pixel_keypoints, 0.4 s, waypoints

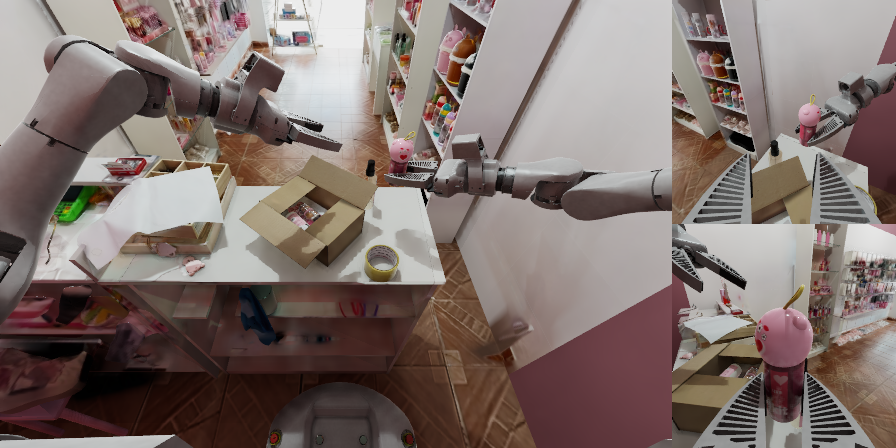R 154 -137 713, -81 -17 56, 53 -63 58, 48. L -22 -197 608, 76 4 65, 47 66 -59, 81. Base. Head 0 48. Camera 624, 0 -67 -74

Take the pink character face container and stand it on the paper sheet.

R571417495522424494531407488 L443347497503387493481354500 B500500499 E500499
